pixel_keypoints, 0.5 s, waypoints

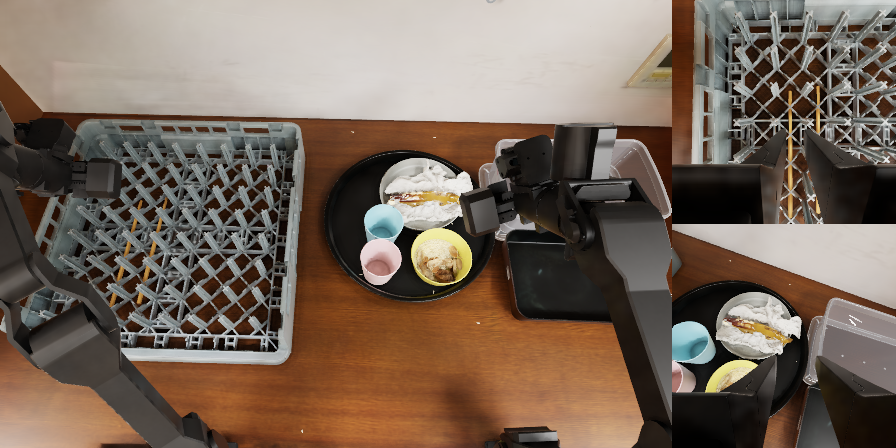R 267 -56 636, -4 -26 96, 95 -29 -4, 30. L -434 -67 712, 0 7 100, 100 3 -1, 13. Camera 805, -1 -44 -90

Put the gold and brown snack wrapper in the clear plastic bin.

R667416620628441604645413607 L202423500
